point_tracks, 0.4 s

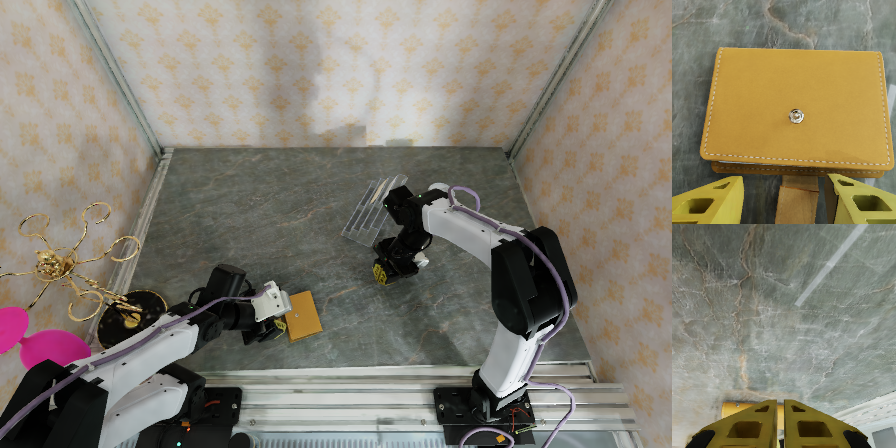R 105 133 838, -39 70 61, 51 71 -49, 0. L -131 219 821, 60 22 77, 36 78 -51, 36. Camera 829, 2 -56 -83
0: (405.5, 246.9, 0.766)
1: (377.7, 276.7, 0.843)
2: (382.4, 283.3, 0.833)
10: (237.8, 316.7, 0.729)
11: (283.2, 329.1, 0.807)
12: (276.5, 307.0, 0.835)

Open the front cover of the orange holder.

0: (405.5, 246.9, 0.766)
1: (377.7, 276.7, 0.843)
2: (382.5, 283.3, 0.834)
10: (235.3, 318.8, 0.726)
11: (280.2, 333.1, 0.803)
12: (273.4, 310.4, 0.833)
